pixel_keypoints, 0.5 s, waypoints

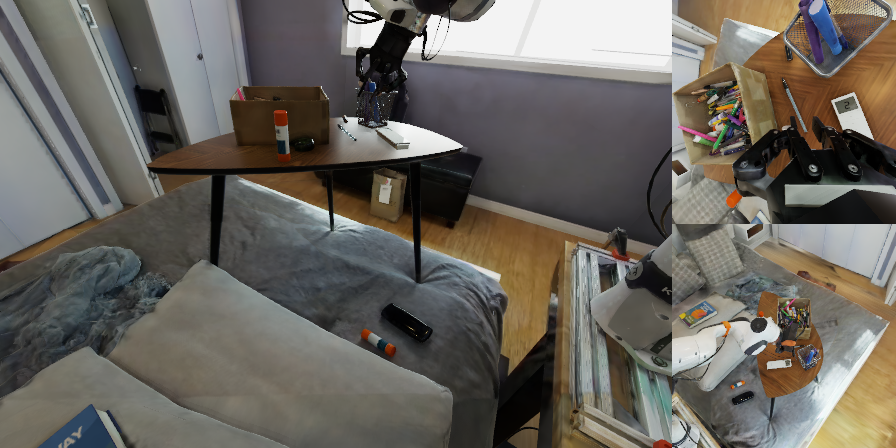R 80 -338 701, -38 55 74, 90 41 16, 26. Camera 241, 3 -81 -58

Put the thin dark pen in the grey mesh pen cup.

R536273452515339482529338486
